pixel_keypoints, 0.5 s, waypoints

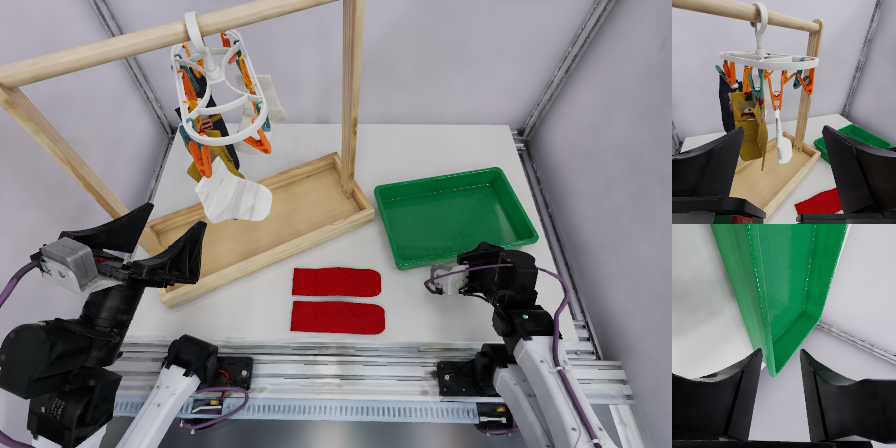R 337 69 838, -13 -40 91, -12 -90 -42, 41. L -235 -7 508, 33 -93 13, 92 28 -28, 86. Camera 864, -1 -52 -86

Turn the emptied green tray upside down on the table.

R669589520640563516642534522 L300615500366510499305476501
